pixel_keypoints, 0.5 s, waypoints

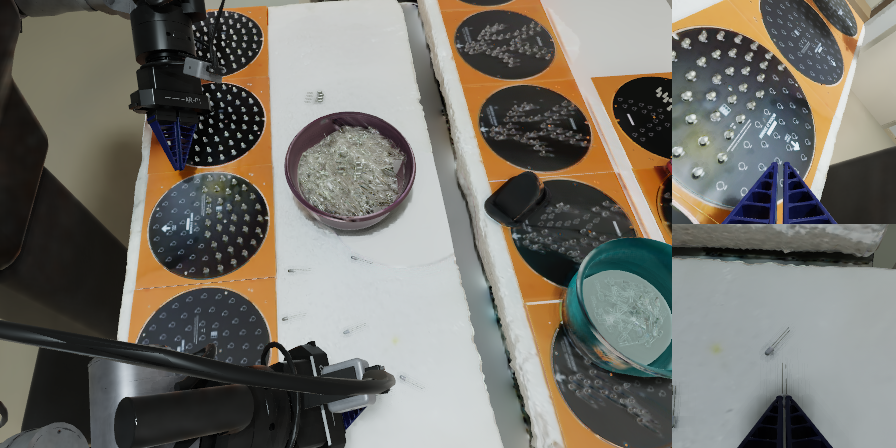R 38 211 559, 73 12 68, 24 88 -41, 4. L -241 -92 700, 15 99 -1, -64 9 -76, 6. Camera 643, 0 -45 -89

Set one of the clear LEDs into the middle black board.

R358570515410594556412615560 L333296500338410503351411498
